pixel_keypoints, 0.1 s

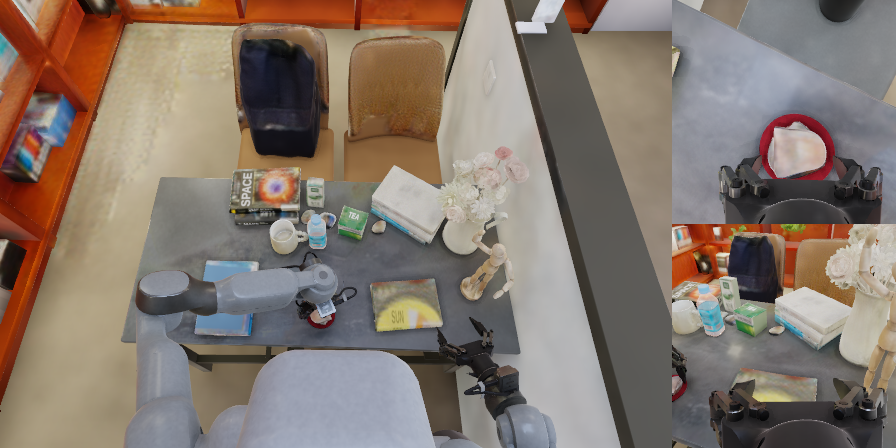R 294 249 1062, -22 -47 86, 96 -25 12, 89. L -50 268 1300, 1 45 89, -91 37 -18, 82. Camera 1296, 0 -45 -89

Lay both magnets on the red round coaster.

L481606466465636468500613470
